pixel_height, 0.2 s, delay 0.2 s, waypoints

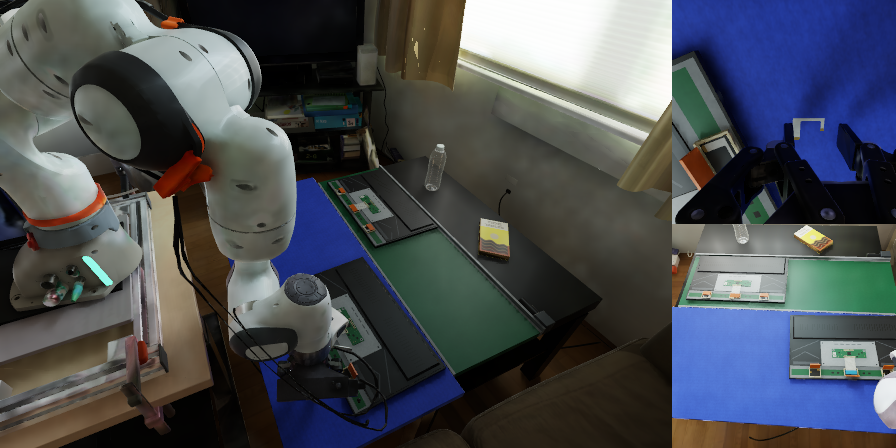R -56 807 368, -1 100 -1, -100 -2 -5, 42. Camera 856, 0 66 75, 100 0 0

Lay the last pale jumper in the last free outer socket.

R312385045502499498499
